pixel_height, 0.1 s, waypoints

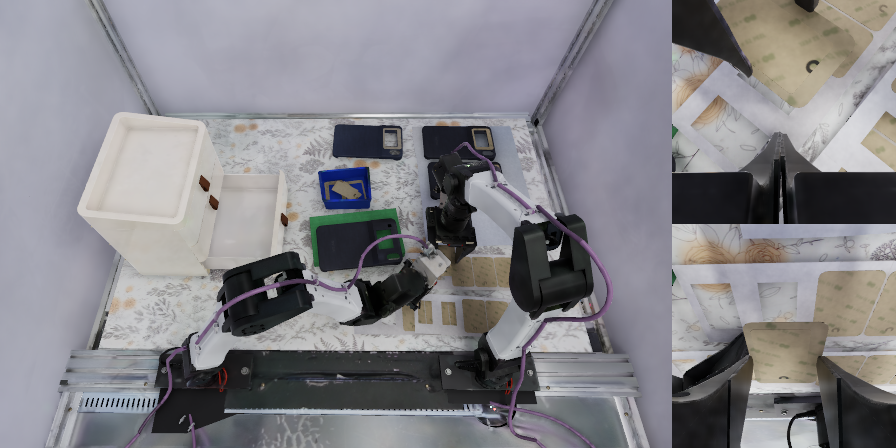R 243 882 430, 0 100 -2, 100 0 -5, 51. L 197 930 385, 70 45 56, 61 3 -79, 0. Camera 951, -1 86 51, 100 1 0

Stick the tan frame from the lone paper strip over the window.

R446255070500500500494 L428276051502500492500
